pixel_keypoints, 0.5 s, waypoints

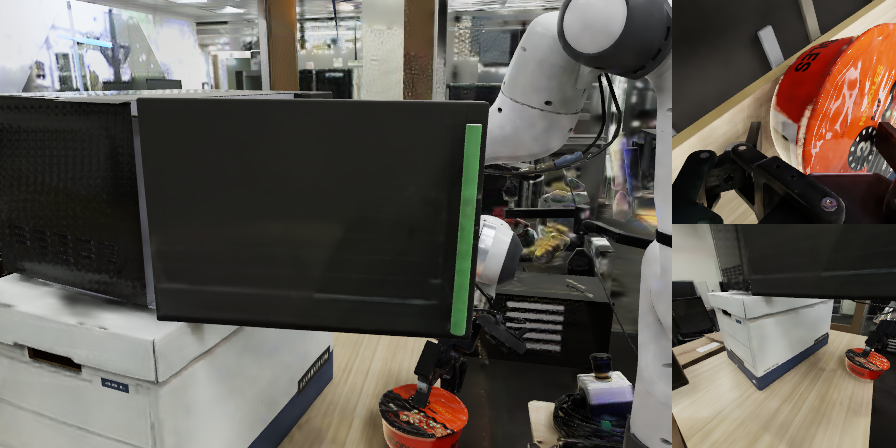R 155 312 901, -37 91 -21, -51 -38 -77, 88. Camera 589, 0 -96 -26

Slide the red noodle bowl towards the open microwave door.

R636678506625785506603776510
